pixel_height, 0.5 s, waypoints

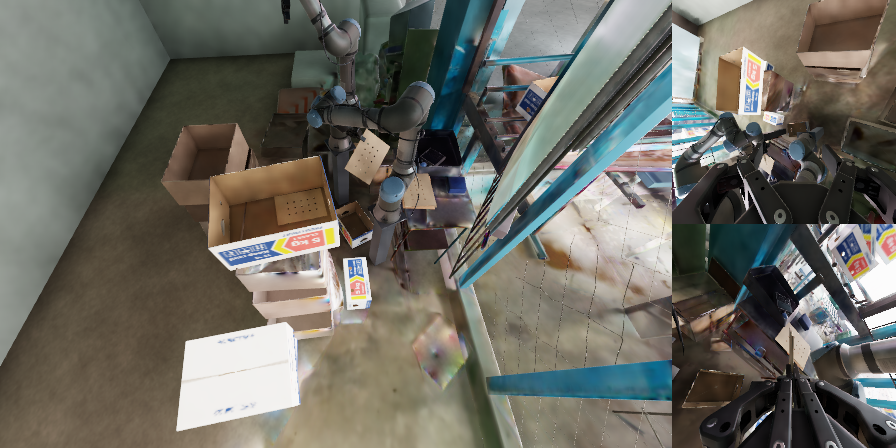R 108 1021 1158, 77 62 -13, 41 -65 -63, 5. L -258 603 1516, -1 85 -53, -26 51 82, 88. Camera 1300, -3 85 52, 100 4 0

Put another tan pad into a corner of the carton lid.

R333116494533534557495 L287022697
